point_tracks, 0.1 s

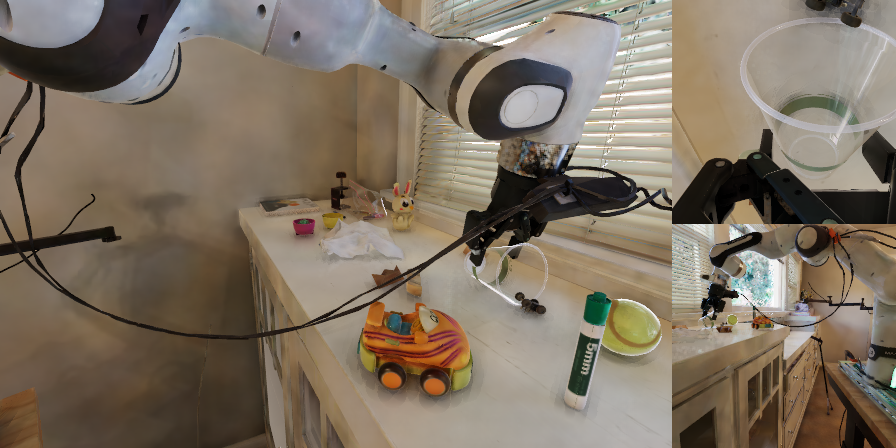R 268 56 556, 0 82 57, -96 15 -22, 69. Camera 263, -1 -96 -28
0: (516.6, 195.5, 0.487)
1: (516.3, 252.5, 0.565)
2: (471.4, 261.8, 0.546)

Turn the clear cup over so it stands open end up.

0: (503.1, 182.7, 0.499)
1: (505.0, 240.9, 0.577)
2: (460.4, 249.3, 0.557)
